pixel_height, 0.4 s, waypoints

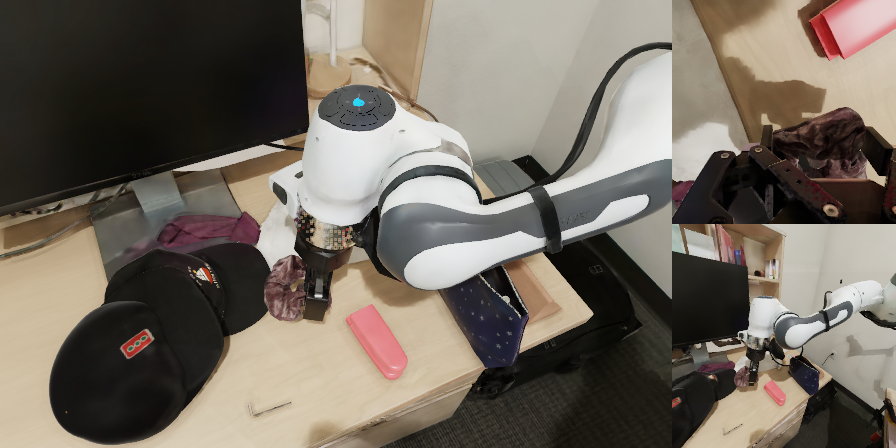R -34 621 348, -16 99 -1, -5 -2 -100, 76. Camera 686, 0 79 61, 100 0 0

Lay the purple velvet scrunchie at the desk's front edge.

R270383071503492503479
